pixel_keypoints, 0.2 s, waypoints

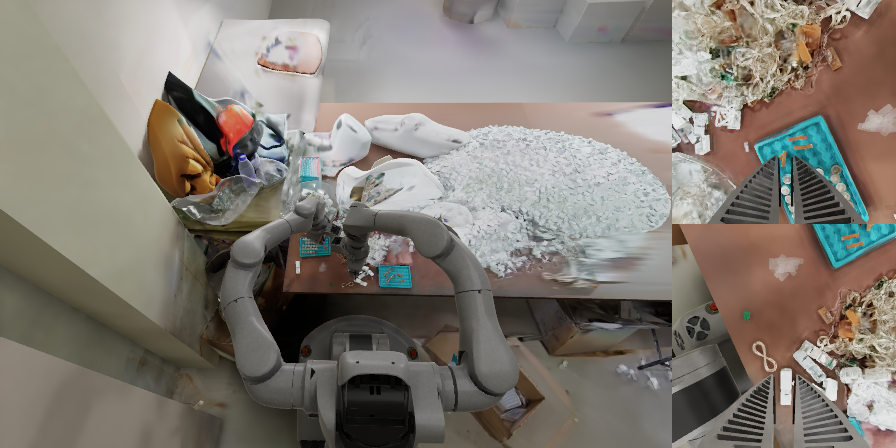R 76 198 1367, 2 57 82, 42 -75 51, 21. L -60 73 1490, 6 39 92, -40 86 -33, 13. Camera 1296, -3 -57 -82

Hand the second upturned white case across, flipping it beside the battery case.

R520553500 L482506492483529491487515494
